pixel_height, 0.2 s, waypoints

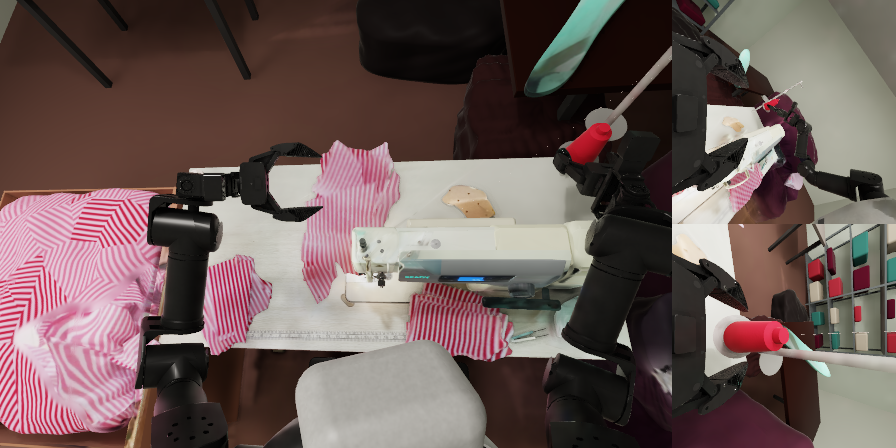R 472 862 471, 14 55 82, 98 1 -17, 92. L -105 682 337, 98 17 4, -5 48 -88, 92. Camera 1072, -12 93 34, 99 13 0

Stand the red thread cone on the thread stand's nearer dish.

R585151213500500500499 L326182390500500500500
